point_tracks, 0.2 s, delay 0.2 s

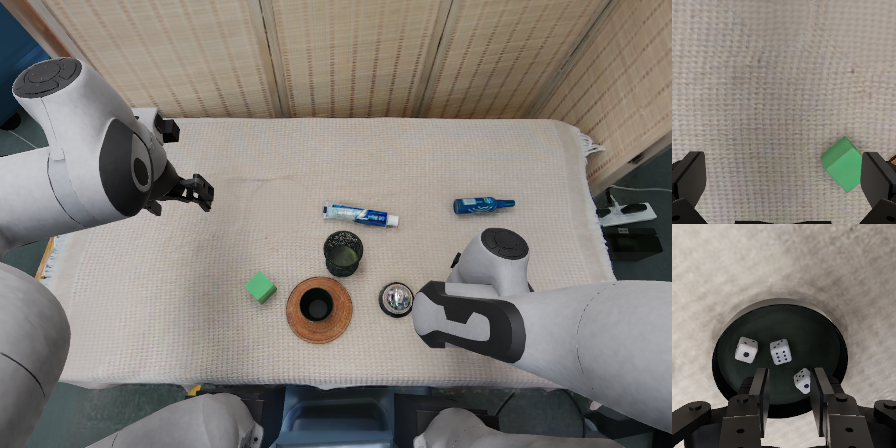R 244 222 806, -3 59 80, 86 42 -28, 24. L -288 -30 675, 3 38 93, 100 -8 0, 85. Camera 876, -1 -37 -93
0: (461.6, 300.4, 0.710)
1: (435.6, 318.2, 0.812)
2: (454.4, 328.0, 0.800)
10: (150.0, 176.3, 0.564)
11: (210.5, 206.0, 0.675)
12: (154.7, 210.5, 0.675)

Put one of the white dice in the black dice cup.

0: (460.9, 299.1, 0.706)
1: (435.5, 321.2, 0.804)
2: (455.5, 324.8, 0.799)
10: (144.1, 173.1, 0.550)
11: (205.7, 205.4, 0.661)
12: (148.5, 208.0, 0.661)
